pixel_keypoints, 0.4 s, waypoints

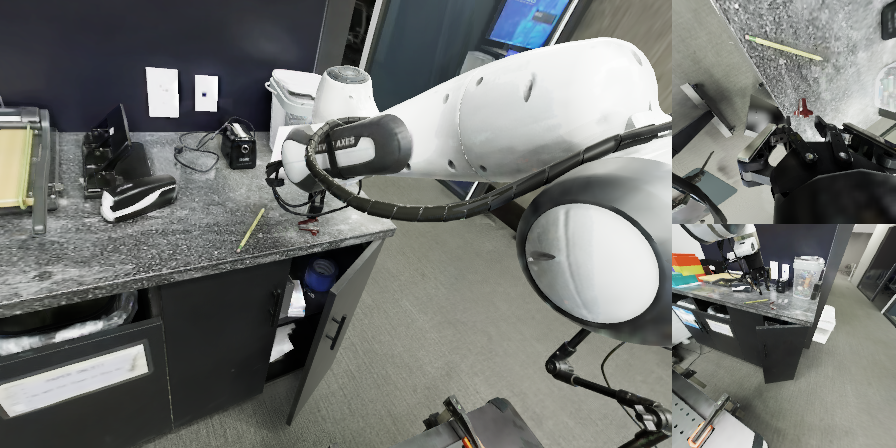R -55 -41 815, -21 56 80, 4 -82 58, 48. Camera 572, 23 -77 -59

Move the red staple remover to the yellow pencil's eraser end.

R474416536467480540473451532
